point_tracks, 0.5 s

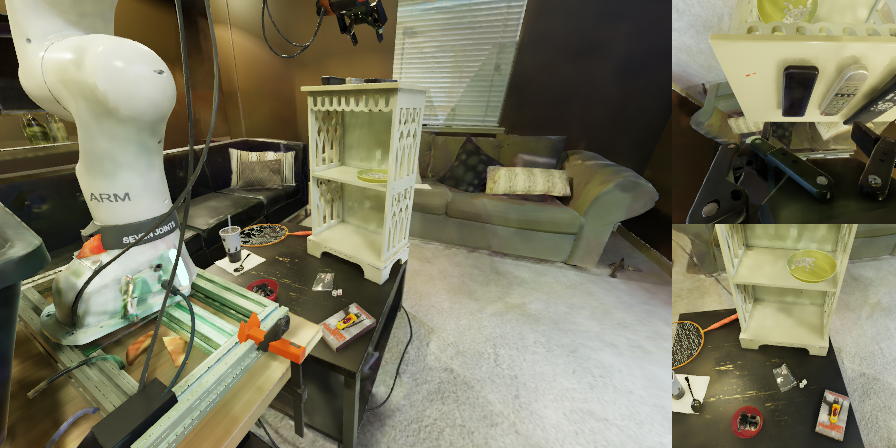R 102 -570 843, 41 46 79, -79 -25 56, 85. Camera 674, 0 -91 -41
0: (354.8, 1.0, 0.749)
1: (383.2, 41.2, 0.814)
2: (354.5, 45.4, 0.873)

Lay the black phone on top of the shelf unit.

0: (352.6, -1.6, 0.742)
1: (381.5, 39.3, 0.806)
2: (352.9, 44.0, 0.866)
